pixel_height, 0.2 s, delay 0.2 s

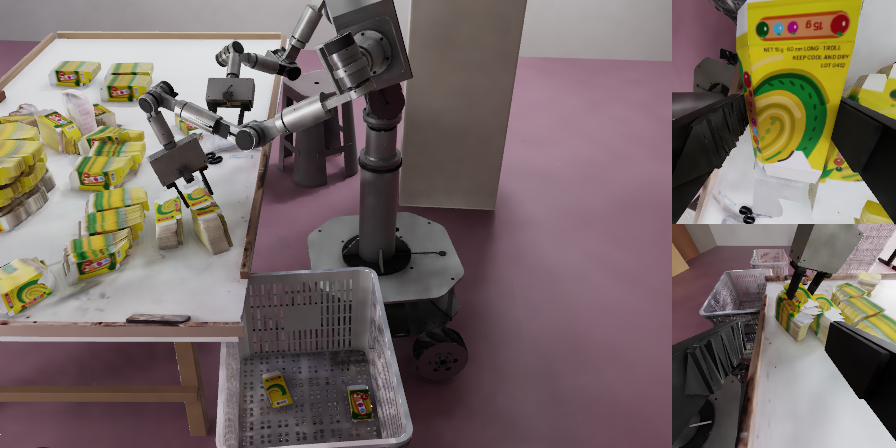R -332 942 1907, -4 49 -87, -100 1 5, 72. L -391 1042 1662, 34 94 -4, -85 29 -44, 66. Base. Camera 1178, 0 56 83, 100 0 0

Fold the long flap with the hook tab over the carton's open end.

R227125236 L197195142500500500499 B500500500
